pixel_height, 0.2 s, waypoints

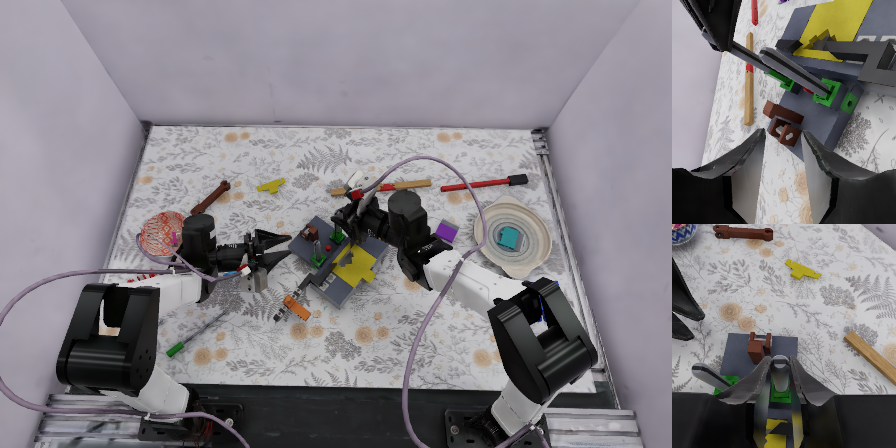R -1 759 412, -80 26 55, 56 0 83, 14. L -114 805 358, 97 17 17, 0 71 -70, 30. Camera 909, 0 89 46, 100 0 0

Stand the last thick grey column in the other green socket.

R337215150500506501486 L286246104500500500501
